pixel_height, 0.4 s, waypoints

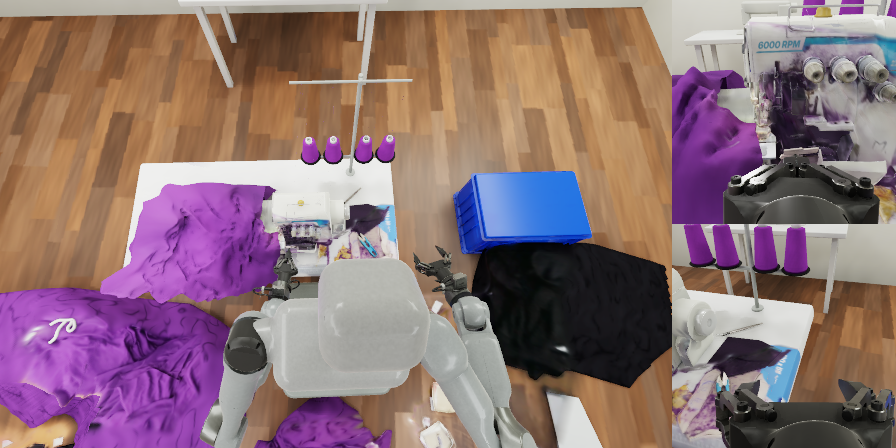R 339 1190 288, -24 60 77, 96 0 30, 89. L -174 1306 320, 6 40 91, 100 1 -7, 0. Camera 1403, 1 95 31, 100 -1 0

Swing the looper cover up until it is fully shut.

L291242106497494499501
